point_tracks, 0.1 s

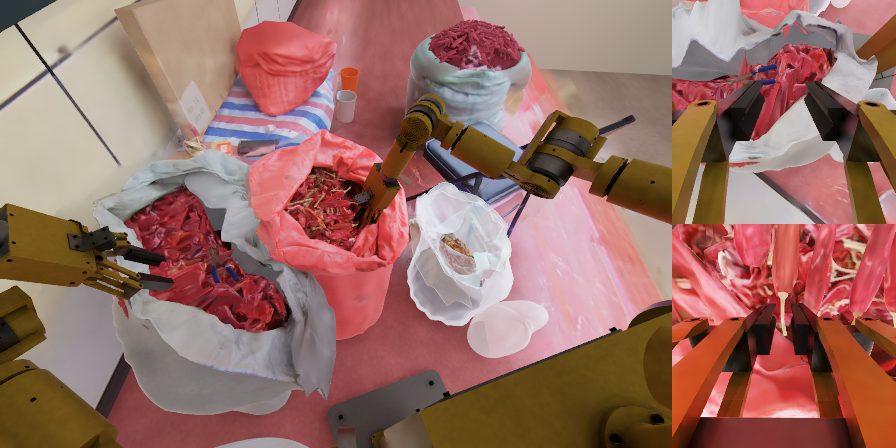R 71 -6 942, -24 50 83, -32 -85 42, 15. L -314 85 560, 34 31 89, 52 73 -45, 41. Camera 1329, 0 -60 -80
0: (373.0, 199.6, 0.842)
1: (361.6, 227.1, 0.935)
2: (357.5, 217.1, 0.949)
10: (90.4, 257.4, 0.453)
11: (164.7, 285.6, 0.546)
12: (155.6, 258.4, 0.573)

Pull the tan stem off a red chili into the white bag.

0: (372.9, 199.7, 0.842)
1: (361.3, 226.5, 0.936)
2: (357.7, 217.9, 0.949)
10: (90.4, 257.4, 0.453)
11: (164.8, 285.8, 0.546)
12: (155.5, 258.2, 0.573)
